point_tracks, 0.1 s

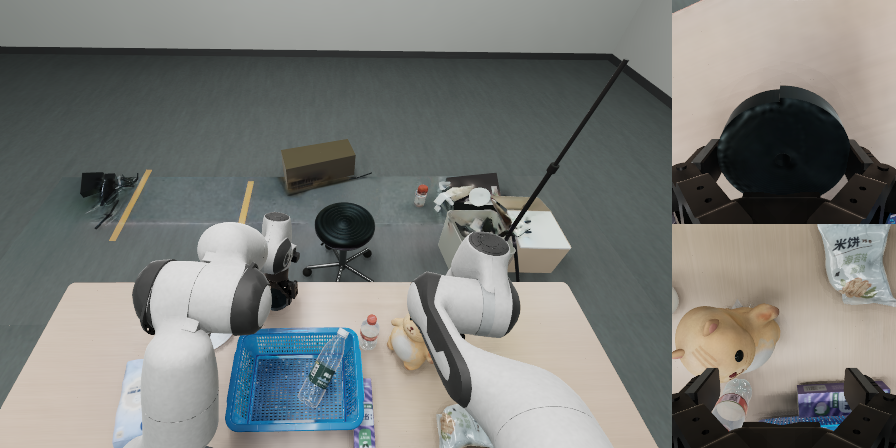R 262 257 870, -2 68 73, -5 73 -68, 85. L -200 249 1194, -10 83 55, 94 26 -21, 80. Camera 1110, 2 -68 -73
0: (456.8, 303.8, 0.782)
1: (440.3, 310.2, 0.906)
2: (447.0, 350.4, 0.834)
10: (276.5, 271.5, 1.128)
11: (289.9, 303.1, 1.184)
12: (262.6, 294.1, 1.205)

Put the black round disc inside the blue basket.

0: (456.9, 303.8, 0.782)
1: (440.3, 310.2, 0.906)
2: (447.0, 350.3, 0.834)
10: (276.0, 269.6, 1.119)
11: (286.0, 300.4, 1.178)
12: (265.4, 293.6, 1.194)
